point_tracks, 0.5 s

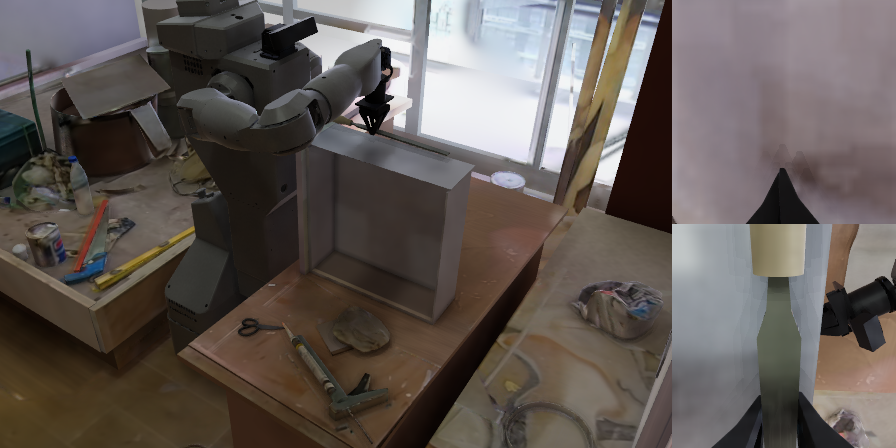R 106 -266 1813, -1 83 56, 55 -47 70, 19. L 167 -73 1951, -10 60 -79, -99 -5 9, 0. Camera 1299, 0 -83 -56
0: (375.5, 89.1, 1.746)
1: (370.1, 132.0, 1.800)
2: (377.2, 126.9, 1.827)
10: (392.7, 178.2, 2.046)
11: (388.1, 199.5, 1.951)
12: (394.7, 199.9, 1.950)

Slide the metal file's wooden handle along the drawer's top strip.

0: (376.3, 88.9, 1.744)
1: (372.9, 130.7, 1.804)
2: (376.5, 128.1, 1.818)
10: (391.9, 178.6, 2.044)
11: (387.4, 200.0, 1.949)
12: (394.1, 200.3, 1.947)
